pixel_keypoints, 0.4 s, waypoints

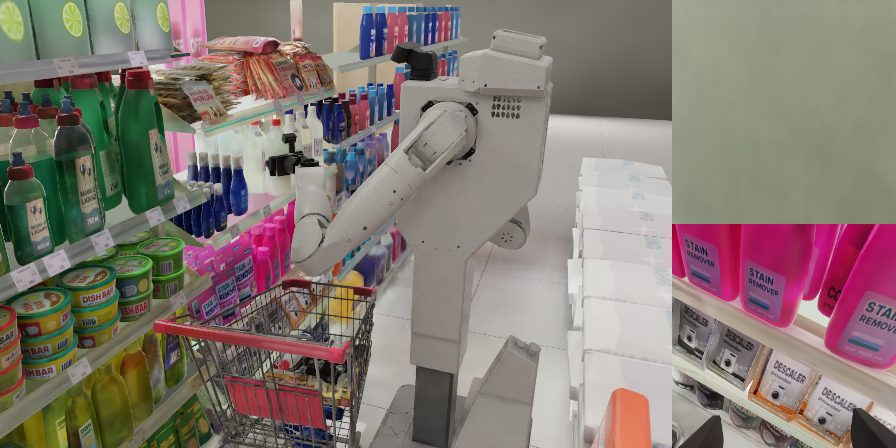R 26 -12 2170, -87 47 12, -12 -45 88, 51. L -201 -218 2053, -56 -22 80, 83 -19 52, 82. Camera 301, 0 -94 -34

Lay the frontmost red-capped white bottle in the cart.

R536472500508503498506488502 L460407497450396492435400502
